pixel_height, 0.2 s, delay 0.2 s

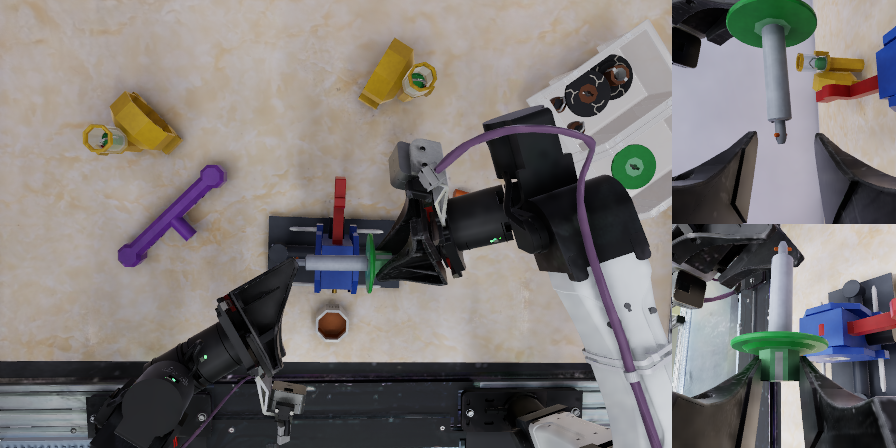R 71 558 -107, -90 33 -27, 2 68 73, 28. L -39 566 -123, 87 11 49, -1 98 -19, 45. Camera 783, 3 99 -11, 100 -3 0

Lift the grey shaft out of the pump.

R384261225500500500472 L263273221502501499501
